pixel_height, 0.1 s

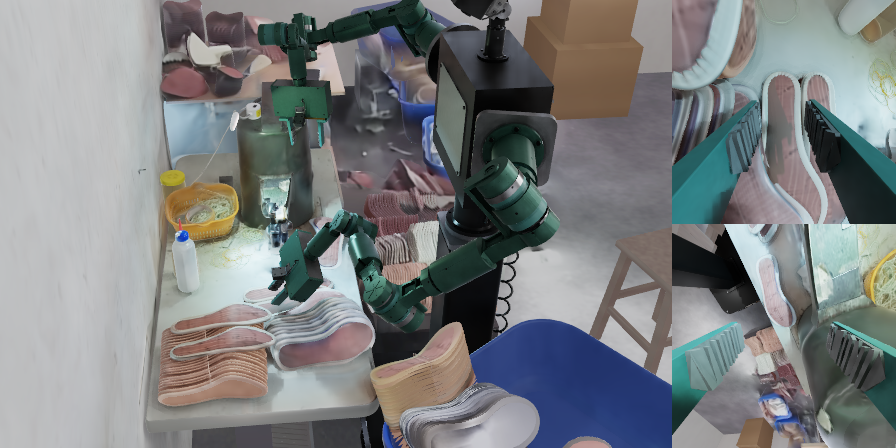R -77 1016 1891, 10 99 -3, -95 10 29, 73. L -150 1255 1527, -54 83 13, -22 -28 93, 36. Camera 1330, 0 56 83, 100 0 0

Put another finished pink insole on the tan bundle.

R307140313500500500499 L275295070499500499499
